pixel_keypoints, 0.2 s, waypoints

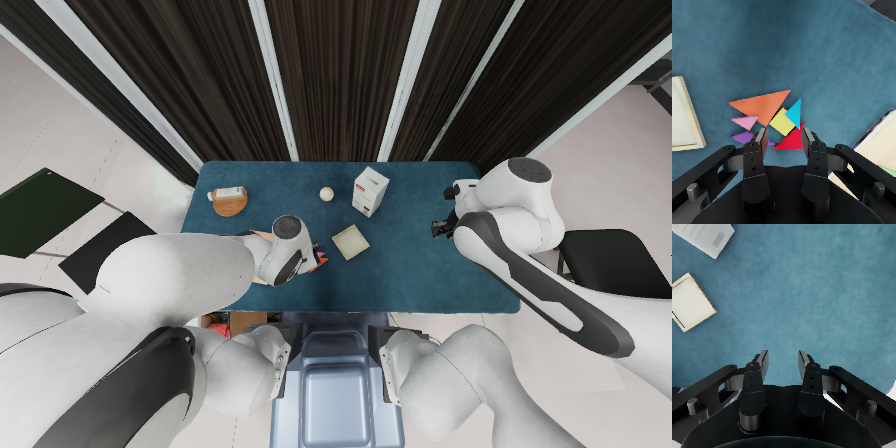R 344 33 680, 0 40 92, 100 -3 2, 36. L -124 130 822, -2 38 93, -90 40 -18, 41. Camera 879, 0 -40 -92

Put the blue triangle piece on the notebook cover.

R628492500597516500616515500 L461544488457562487474550490
